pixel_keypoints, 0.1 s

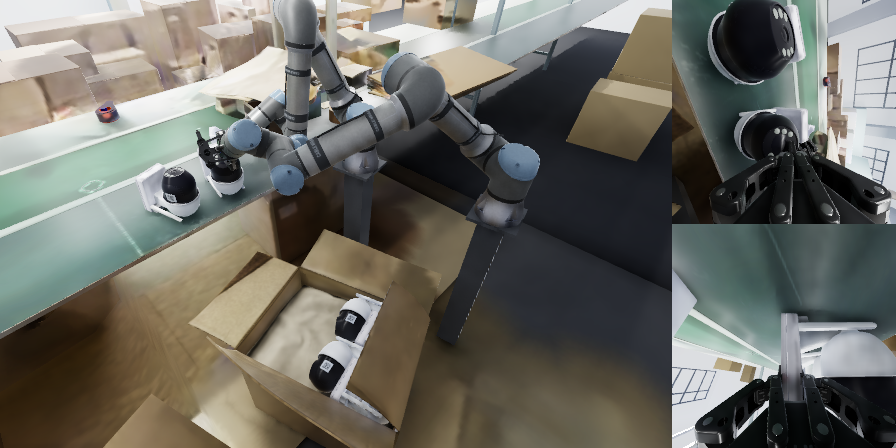R -431 -264 1290, -74 67 2, 57 65 -51, 25. L -373 -230 1133, -48 -2 88, -33 -93 -19, 0. Camera 756, 0 -75 -66

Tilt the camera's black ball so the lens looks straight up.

R410363500385394495388398505 L394385512387391511389399511
